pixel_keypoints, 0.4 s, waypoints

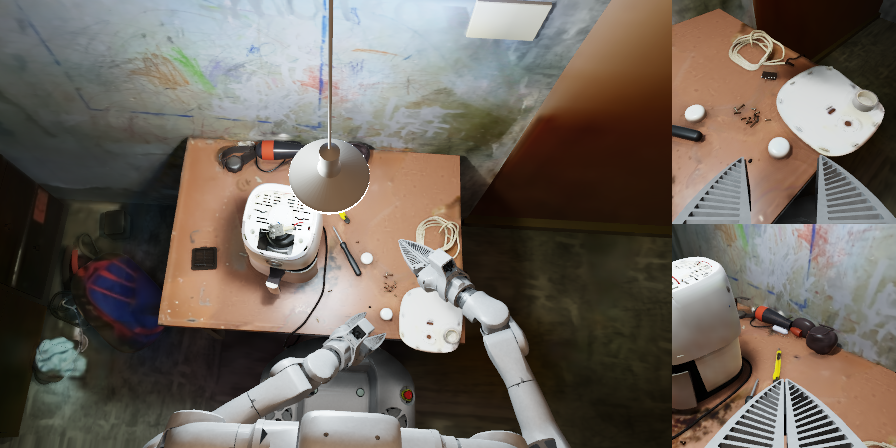R 181 55 1446, -54 -49 69, 80 -57 21, 0. L 100 283 1480, 46 -15 87, 68 70 -24, 67. Camera 1616, 2 -33 -94

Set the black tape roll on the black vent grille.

R596567500 L571680515596681513578646513
